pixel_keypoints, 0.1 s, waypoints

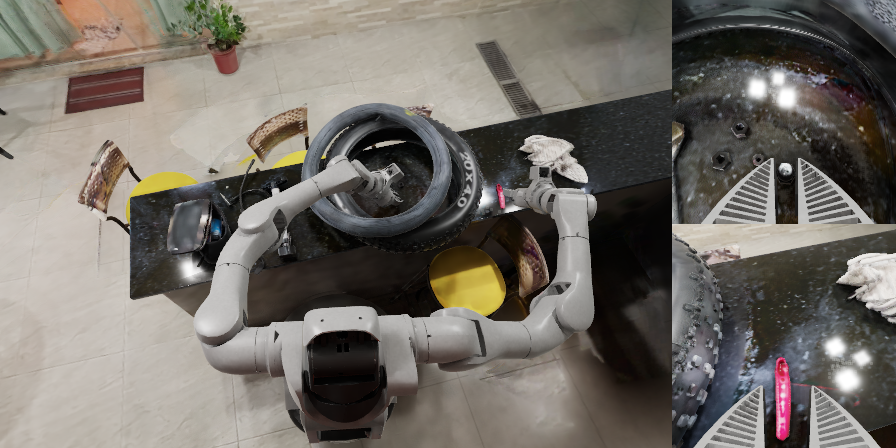R 616 -113 1350, 1 -17 98, 100 4 0, 40. L 221 -92 1388, 51 13 85, 49 77 -41, 19. Camera 1231, -1 -46 -89

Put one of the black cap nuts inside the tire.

R689455512663451511683453511 L549452504565467505561458502
